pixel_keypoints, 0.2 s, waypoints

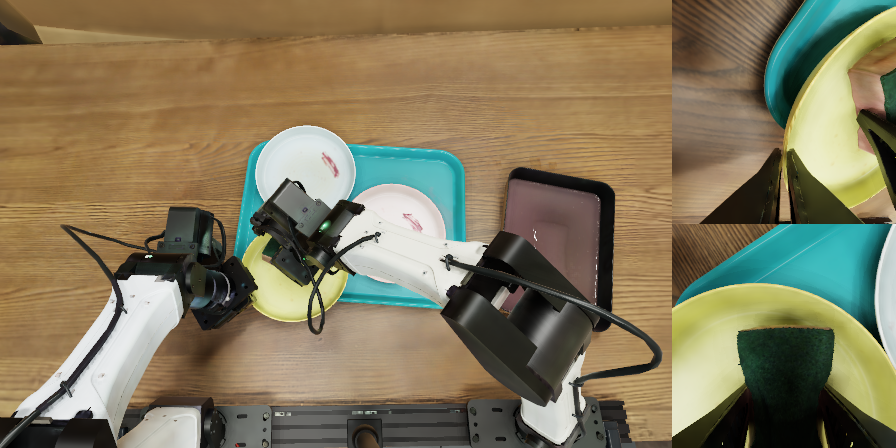R -75 57 786, -37 22 90, 53 -75 40, 46. L -145 123 746, 30 25 92, 76 -65 -8, 2. Camera 788, -2 -33 -95

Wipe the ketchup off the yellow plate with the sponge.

R491541510461578513481539508 L372598500417606500409616500
